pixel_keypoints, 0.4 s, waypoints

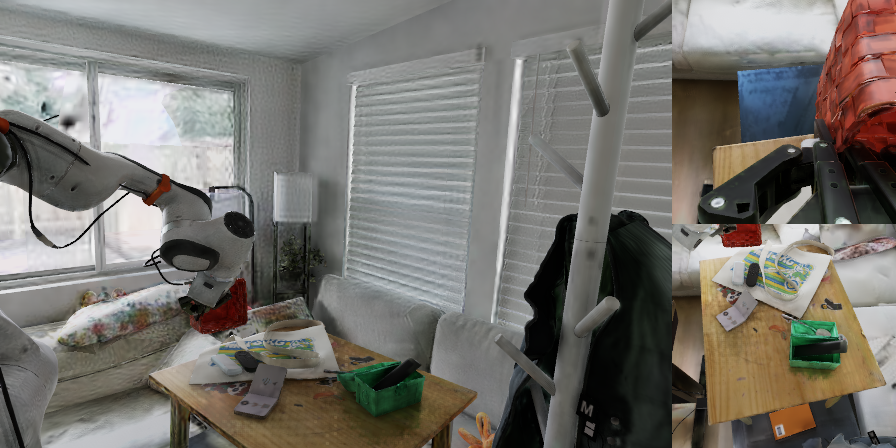R -341 224 1078, -44 65 62, 76 -9 64, 5. Camera 519, 4 -99 -14

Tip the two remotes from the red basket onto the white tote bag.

R392565449388638415393634415
